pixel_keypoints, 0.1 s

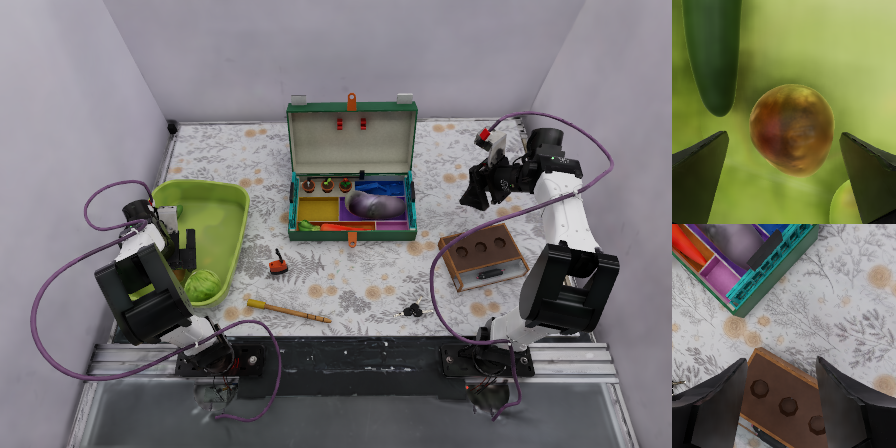R 316 -75 947, -57 -9 82, 72 -54 44, 54. L -424 113 1036, -19 22 96, 98 -6 21, 92. Camera 972, -3 -51 -86

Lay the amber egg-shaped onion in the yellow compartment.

R682455500624466498644440502 L325555501360563501311566501
